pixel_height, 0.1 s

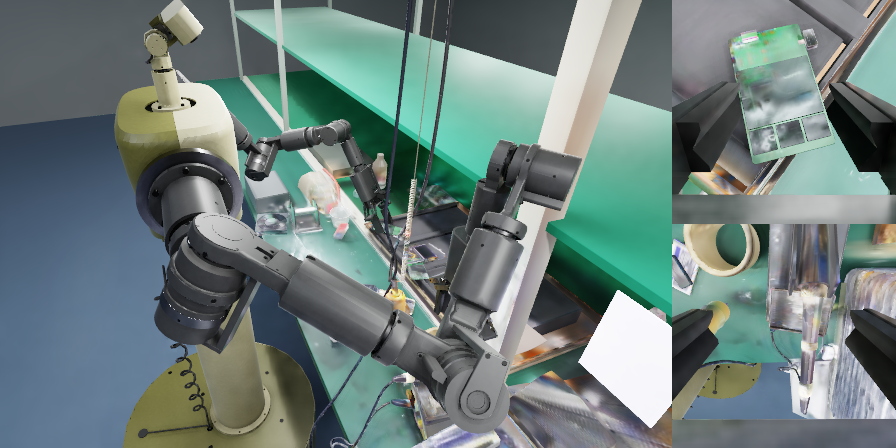R 217 577 498, -2 100 -1, 35 0 -94, 78. L 159 747 1082, 42 85 -31, -52 -6 -85, 57. Camera 828, 0 56 83, 100 0 0

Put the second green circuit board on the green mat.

L381221105501491500497
